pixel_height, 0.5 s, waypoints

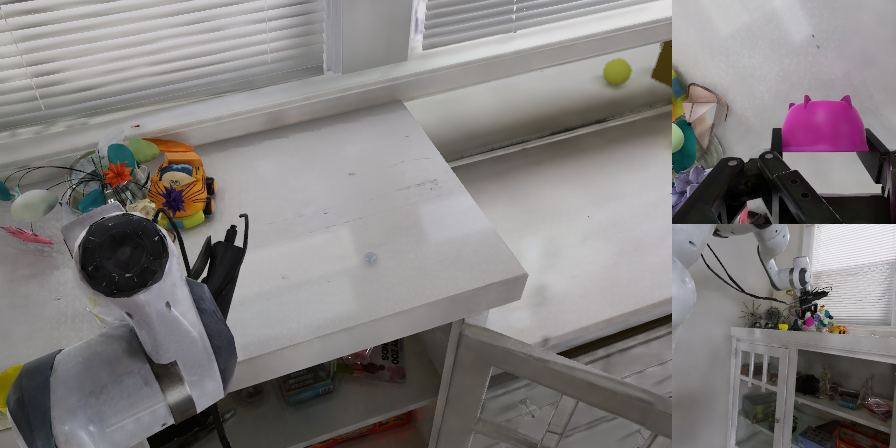R -247 692 515, -23 85 47, -20 43 -88, 58. Camera 751, 0 72 69, 100 0 0

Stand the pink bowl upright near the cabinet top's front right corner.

R285268060504534559461
